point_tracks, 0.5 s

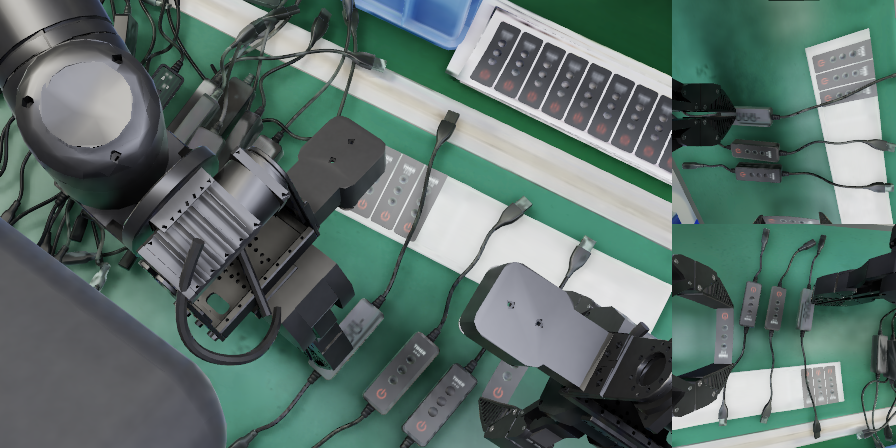R 148 117 674, -21 11 97, 52 -83 21, 71. L -13 104 704, 16 44 88, 73 55 -40, 4. Camera 750, 1 -24 -97
0: (592.4, 378.5, 0.557)
1: (489.7, 416.4, 0.664)
2: (542.7, 319.8, 0.683)
10: (292.3, 294.9, 0.598)
11: (331.3, 354.7, 0.699)
12: (310.6, 337.3, 0.709)

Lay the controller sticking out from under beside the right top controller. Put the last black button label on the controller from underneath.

0: (430.5, 348.8, 0.573)
1: (375.5, 395.3, 0.682)
2: (434.2, 318.8, 0.698)
10: (228.3, 220.8, 0.624)
11: (312.7, 311.4, 0.694)
12: (299.6, 301.9, 0.709)
